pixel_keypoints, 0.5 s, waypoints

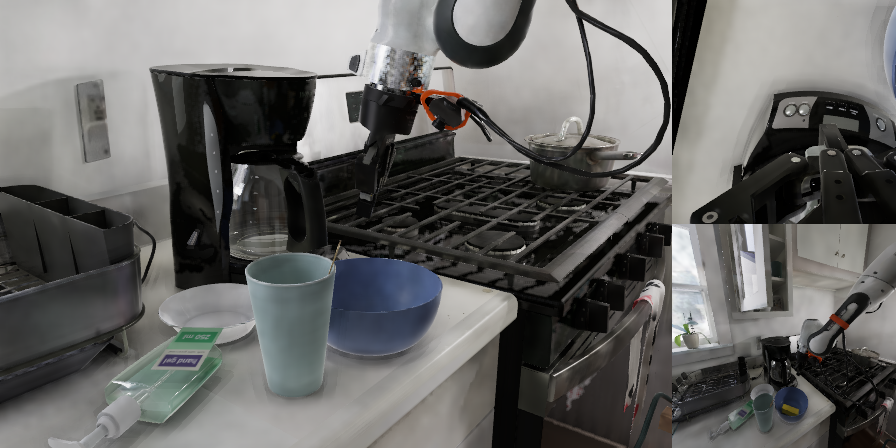R 41 -22 811, -20 92 33, -31 26 -91, 0. Camera 334, -2 -96 -29

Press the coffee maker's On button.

R542389518525506520521514515
